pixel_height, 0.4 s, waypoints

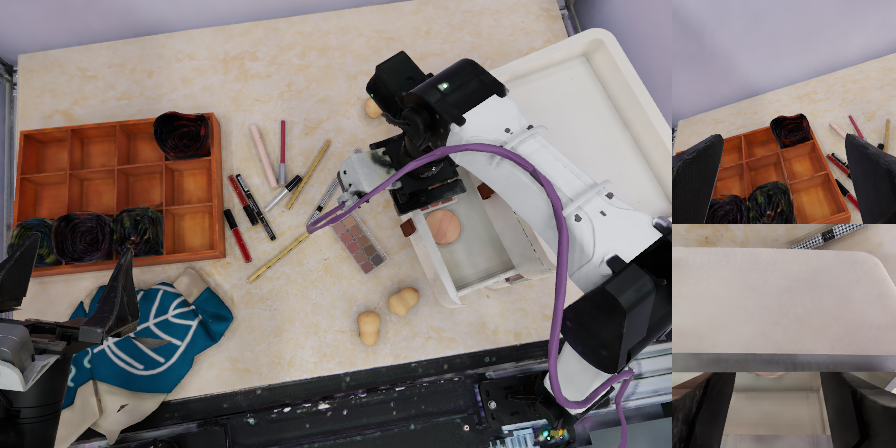R 148 636 232, 2 100 0, -35 1 94, 61. L -272 446 76, 15 -13 98, 98 15 -13, 89. Camera 764, 0 97 23, 100 0 0

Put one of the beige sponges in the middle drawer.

R441163216522494516501
